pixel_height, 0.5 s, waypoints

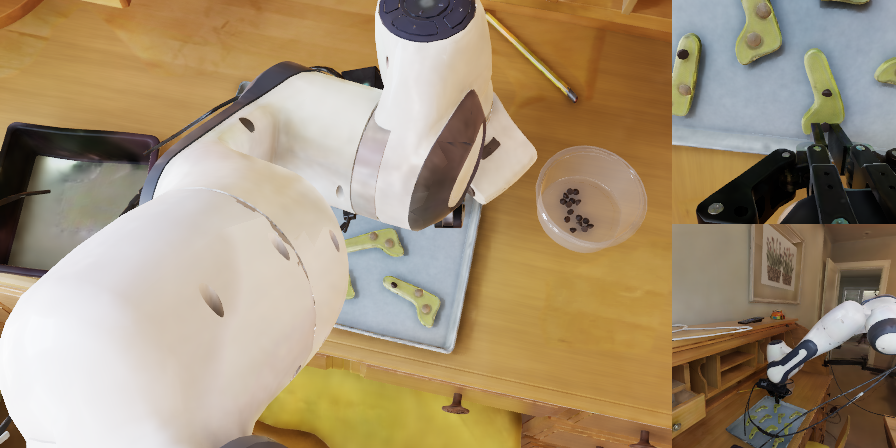R 129 810 346, 19 98 -2, 9 0 100, 6. Camera 843, 0 93 36, 100 0 0

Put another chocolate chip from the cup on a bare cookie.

R455200025500499500494
